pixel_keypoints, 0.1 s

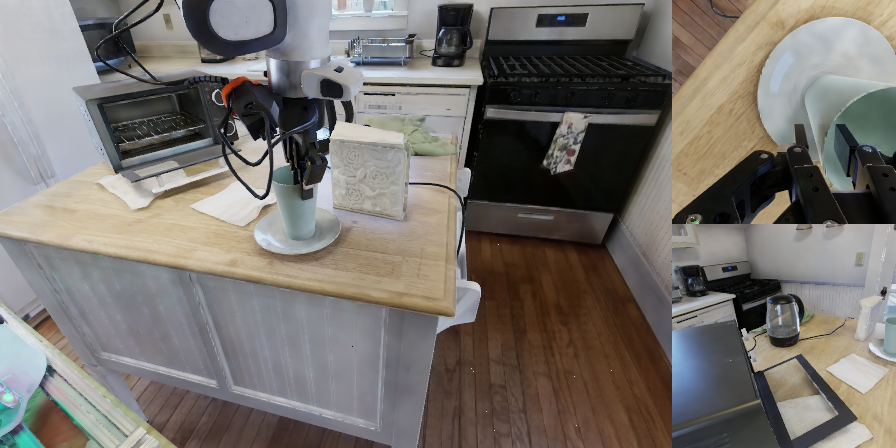R -57 -62 617, -2 77 63, -47 -57 68, 27. Camera 408, -3 -84 -55

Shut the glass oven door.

R458293436466414449456395445
